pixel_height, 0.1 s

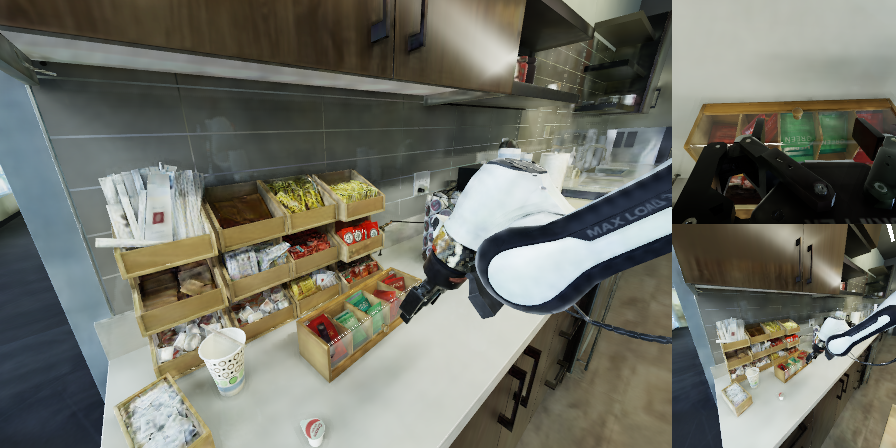R 160 360 468, -25 92 31, -77 1 -64, 88. Camera 493, -1 32 95, 100 4 0

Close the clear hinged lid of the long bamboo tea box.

R416311133500500501499
